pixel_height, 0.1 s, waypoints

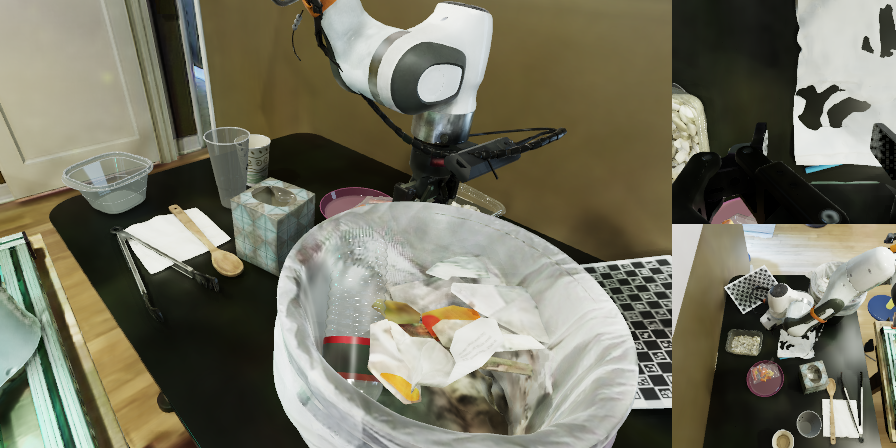R 170 388 577, 0 100 -1, -78 0 -62, 73. Camera 498, 3 56 83, 100 -5 0

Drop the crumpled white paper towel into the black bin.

R420258045500501500482
